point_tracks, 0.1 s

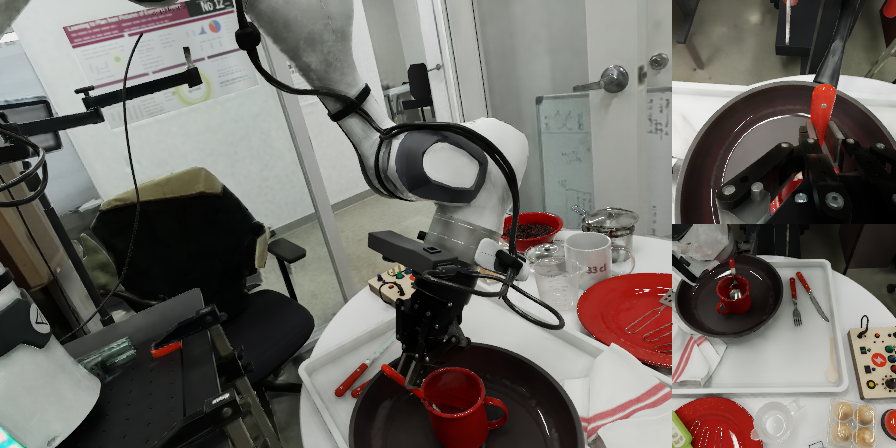R 98 202 533, -34 94 5, -44 -21 87, 15. Camera 551, -27 -90 -35
0: (441.5, 291.4, 0.527)
1: (417.7, 382.2, 0.518)
2: (401.8, 367.9, 0.549)

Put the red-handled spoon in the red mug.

0: (448.4, 301.2, 0.534)
1: (422.4, 387.5, 0.533)
2: (413.3, 379.1, 0.551)
